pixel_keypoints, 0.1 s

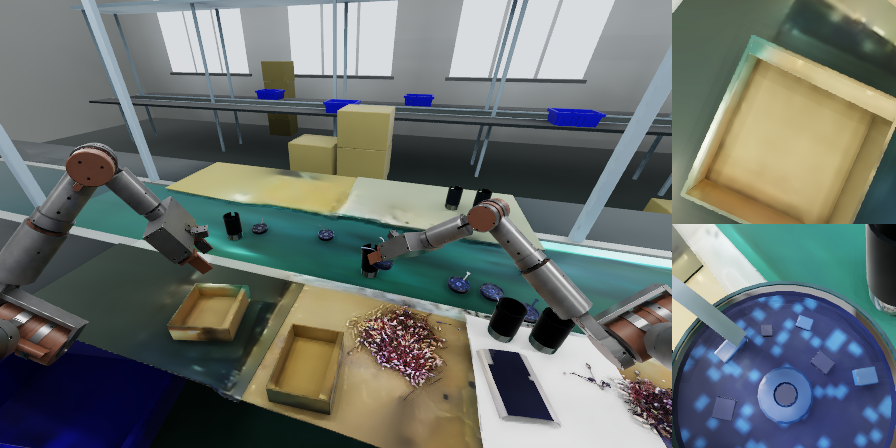R 127 91 752, -59 36 72, 77 -1 64, 66. L -318 80 663, 39 69 61, 36 49 -79, 72. Base. Camera 618, 0 -85 -52

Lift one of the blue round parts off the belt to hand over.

R573528498528551497547547493 L332498499369567500370534500 B500500502
